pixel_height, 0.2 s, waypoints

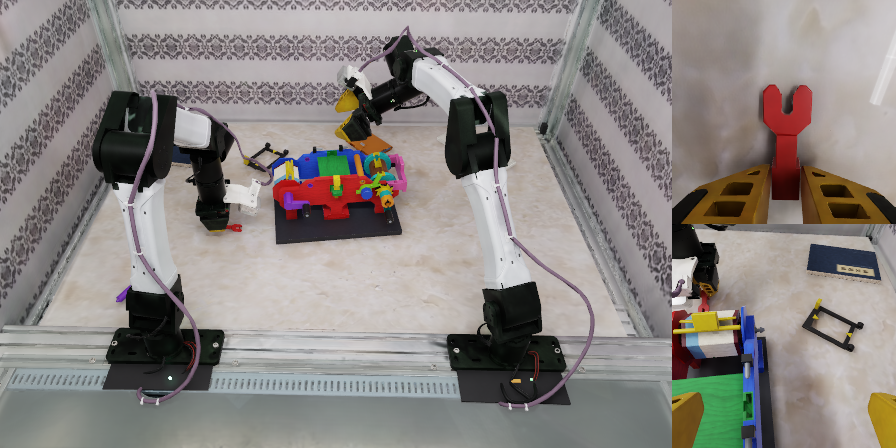R 10 634 1004, -85 52 3, 1 -3 100, 88. L -258 802 847, 0 100 2, 8 2 -100, 13. Camera 820, 0 69 73, 100 0 0

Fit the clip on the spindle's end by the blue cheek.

R340120185500500500499 L216227018499501500487
